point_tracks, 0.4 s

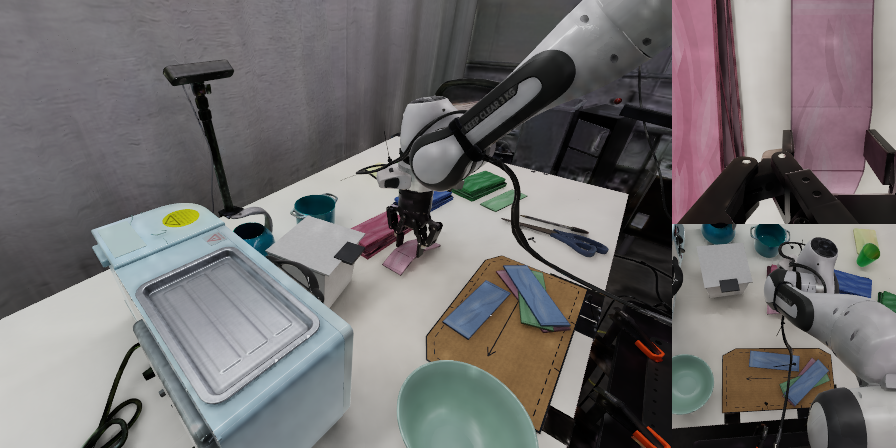R 181 57 805, 3 85 52, 68 37 -64, 55. Camera 523, 0 -84 -55
0: (415.1, 204.0, 0.742)
1: (398.0, 241.4, 0.829)
2: (423.2, 254.1, 0.781)

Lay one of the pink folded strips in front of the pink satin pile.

0: (410.9, 210.1, 0.758)
1: (399.5, 248.2, 0.835)
2: (411.1, 254.6, 0.813)
